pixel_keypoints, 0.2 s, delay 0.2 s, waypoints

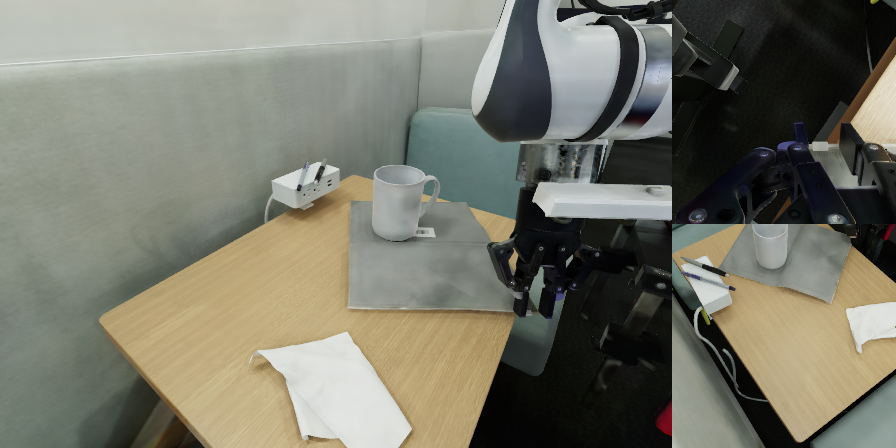R 270 114 446, -1 97 23, -100 -2 5, 30. Camera 353, 0 -85 -52

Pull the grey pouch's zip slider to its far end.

R711495497714624497679622498
